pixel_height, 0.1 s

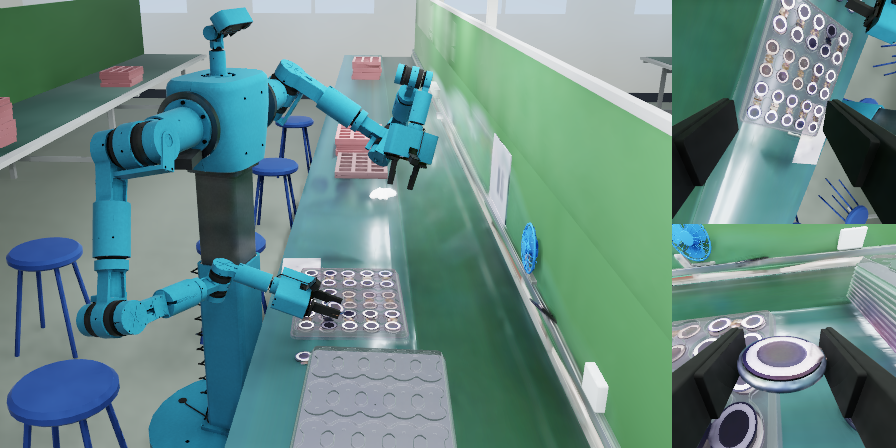R -2 799 1583, 94 34 -6, -9 9 -99, 48. L 185 576 1921, -25 92 -30, -90 -34 -29, 58. Camera 900, 0 34 94, 100 0 0

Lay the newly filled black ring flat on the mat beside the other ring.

R315324069493497499495 L400184322499500500499
